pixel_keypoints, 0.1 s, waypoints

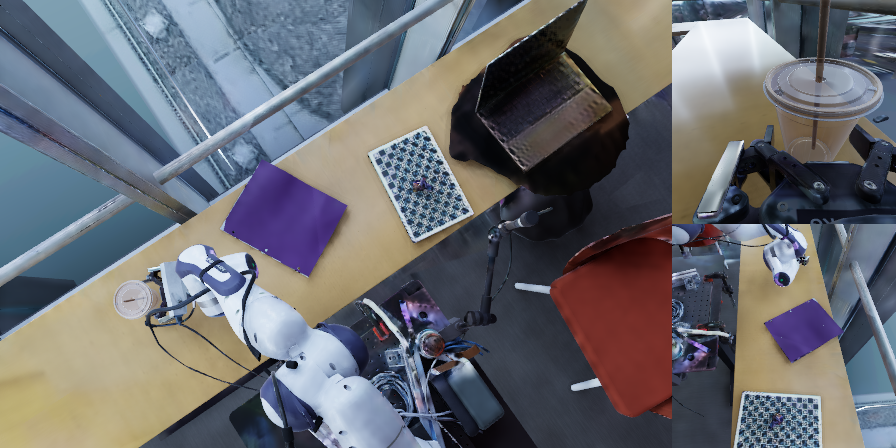R -520 205 1353, -91 28 30, -25 -96 15, 87. Camera 1430, 1 -15 -99

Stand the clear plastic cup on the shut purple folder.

R344596508311644508304582509
